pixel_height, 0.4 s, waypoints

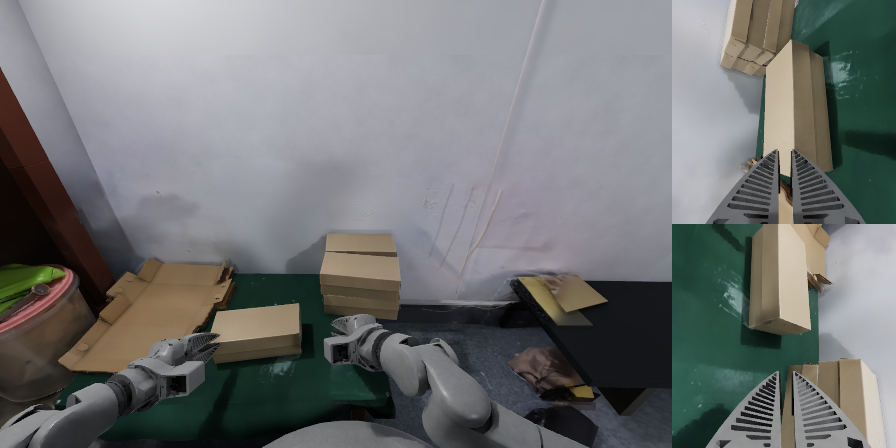R 1 594 486, -39 60 70, -7 -78 63, 14. L -309 595 449, 21 52 83, 7 84 -54, 14. Base. Camera 714, 0 49 87, 100 0 0

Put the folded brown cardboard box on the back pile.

R316323107500498499499 L197337105499499500499
